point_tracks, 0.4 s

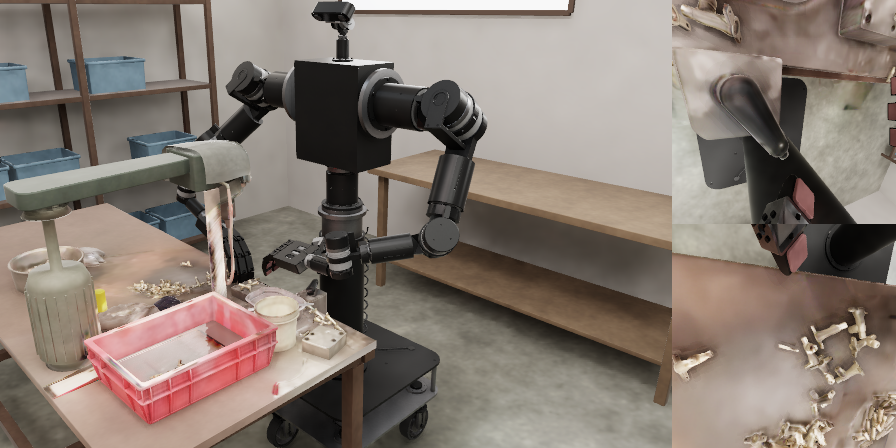R -407 141 2210, 72 55 42, -11 69 -72, 117, tips -37 84 167, 69 210 227, 66 239 203, 64 257 170. L -96 169 2057, 34 -17 92, 80 -46 -38, 117, tips -32 -91 165, 54 -218 212, 49 -244 186, 47 -262 154. Base. Camera 924, 0 -94 -34
0: (200.8, 244.5, 2.159)
1: (231.3, 248.5, 2.259)
2: (222.6, 275.5, 2.160)
3: (-0.037, 0.084, 0.167)
4: (0.069, 0.210, 0.227)
5: (0.066, 0.239, 0.203)
6: (0.064, 0.257, 0.170)
10: (294.3, 281.5, 1.946)
11: (324.0, 264.1, 2.031)
12: (293.1, 281.1, 2.083)
13: (-0.032, -0.091, 0.165)
14: (0.054, -0.218, 0.212)
15: (0.049, -0.244, 0.186)
16: (0.047, -0.262, 0.154)
base: (0.000, 0.000, 0.000)

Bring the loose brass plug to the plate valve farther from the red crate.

0: (199.2, 243.1, 2.164)
1: (229.8, 246.8, 2.263)
2: (221.3, 273.7, 2.165)
4: (0.070, 0.210, 0.227)
5: (0.067, 0.239, 0.203)
6: (0.065, 0.257, 0.170)
10: (295.1, 279.7, 1.961)
11: (323.6, 261.6, 2.048)
12: (292.9, 279.3, 2.097)
14: (0.055, -0.218, 0.212)
16: (0.048, -0.262, 0.154)
